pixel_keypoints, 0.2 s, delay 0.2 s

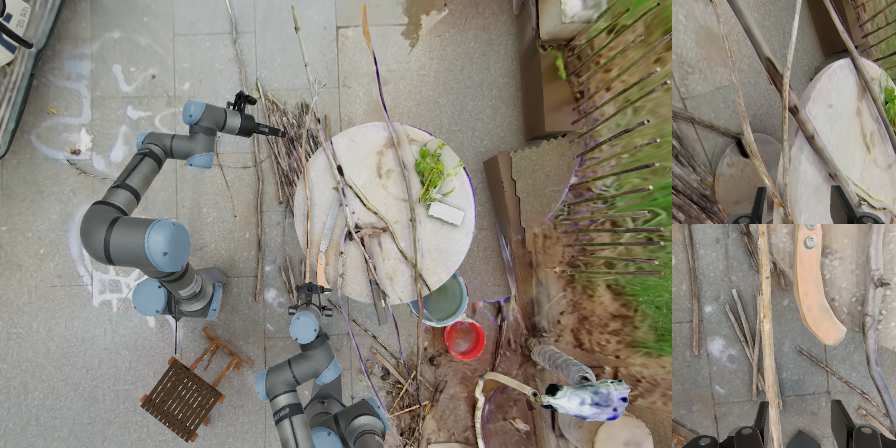R -78 274 1369, 2 2 100, 100 5 -2, 45. L -192 -308 1408, 74 5 67, 64 26 -72, 45. Camera 1507, 0 -6 -100

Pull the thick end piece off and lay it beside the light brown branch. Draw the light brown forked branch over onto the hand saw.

R466623520461615518477616519 L419349522453361520446360516
